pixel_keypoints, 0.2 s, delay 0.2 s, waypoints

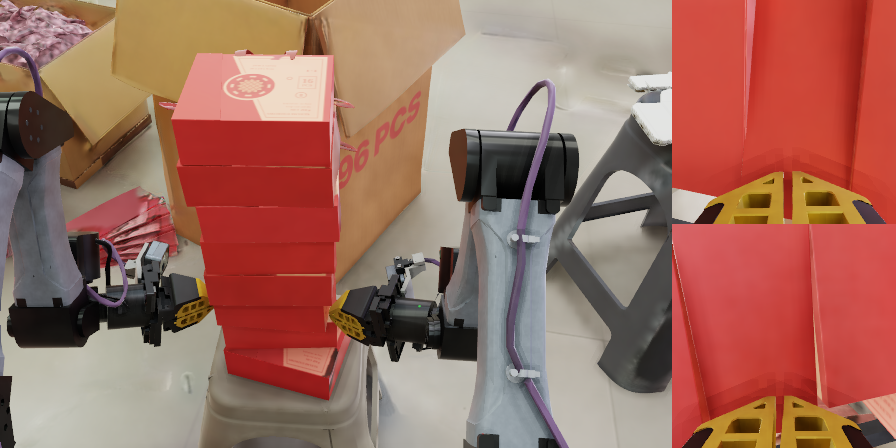R 3 119 868, -91 -5 40, 21 79 58, 0. L -176 104 877, 92 -4 38, 22 -77 -61, 0. Camera 618, 1 -74 -68

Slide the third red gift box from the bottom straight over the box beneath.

R587643499500621495503637496 L284623499377605497375620497
